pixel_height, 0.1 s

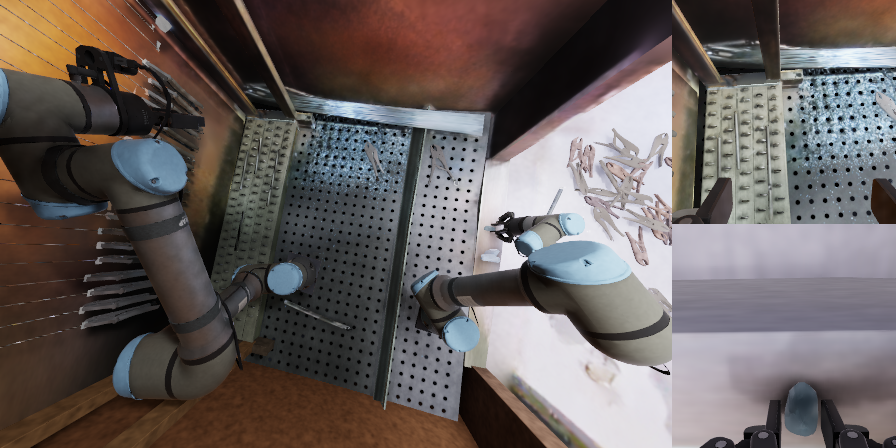R 601 1092 95, -20 98 3, -16 0 -99, 29. L -421 447 314, 12 88 47, 97 0 -25, 88. Camera 1160, -13 99 11, 99 13 0

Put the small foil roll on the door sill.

R497228091500500500542
